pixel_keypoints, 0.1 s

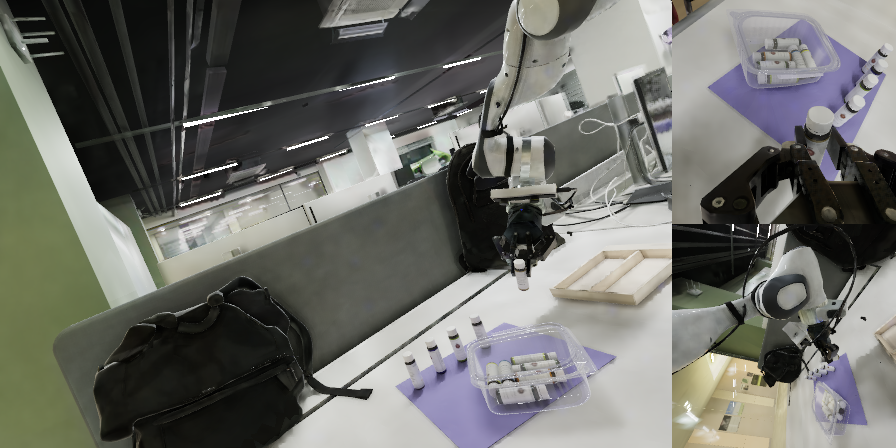R 425 107 763, -31 84 -45, -78 5 63, 23. Camera 431, -37 -93 -5

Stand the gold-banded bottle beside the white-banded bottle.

R678532525672589526662590511
